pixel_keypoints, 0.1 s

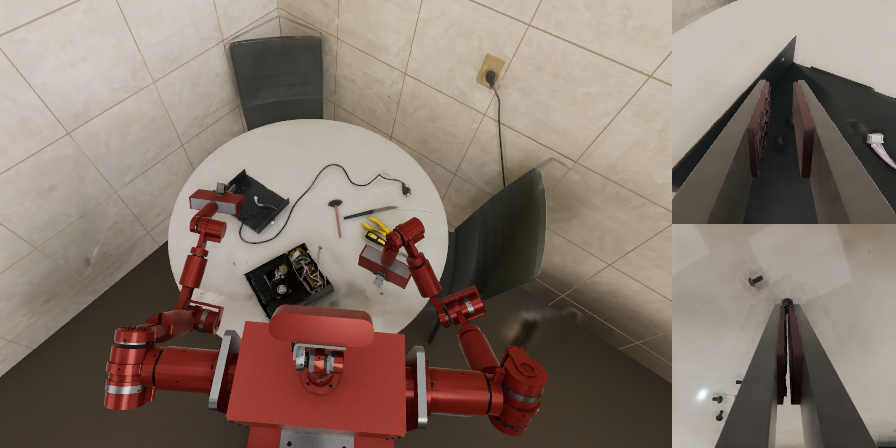R 148 197 1278, -2 51 86, -87 -44 24, 1. L -388 -136 1416, 11 -46 88, 99 13 -6, 13. Camera 1225, 3 -51 -86

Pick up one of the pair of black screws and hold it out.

R549565501545588502542585500 L384467503399448504394448503
